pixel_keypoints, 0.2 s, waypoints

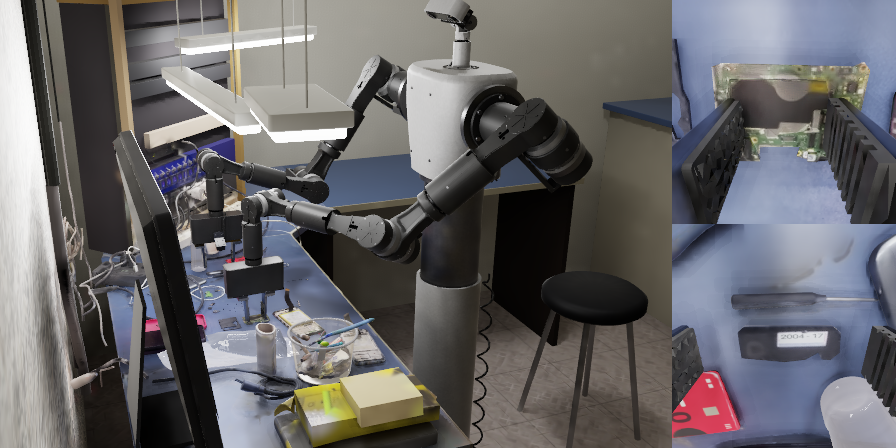R -336 106 2135, 0 94 34, -94 11 -32, 74. L -202 226 1878, 0 94 35, 92 -14 36, 36. Camera 875, 0 -94 -34

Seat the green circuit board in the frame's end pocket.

R381496500399552499369558501 L418570501433632501409639500
